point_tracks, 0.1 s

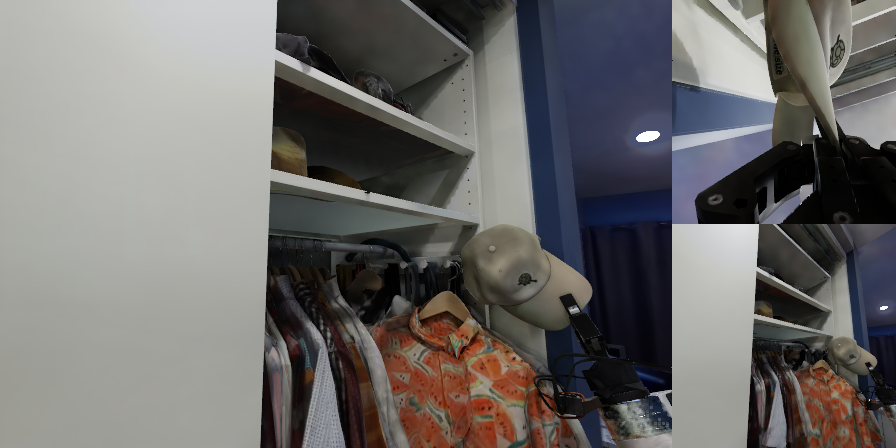R 438 146 652, -20 -84 51, -52 -35 -78, 4. Camera 821, 0 -99 16
0: (606.2, 368.3, 0.591)
1: (568.3, 302.6, 0.661)
2: (568.4, 300.4, 0.643)

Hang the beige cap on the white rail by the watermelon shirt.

0: (612.2, 372.5, 0.585)
1: (571.7, 306.1, 0.655)
2: (571.7, 304.3, 0.639)
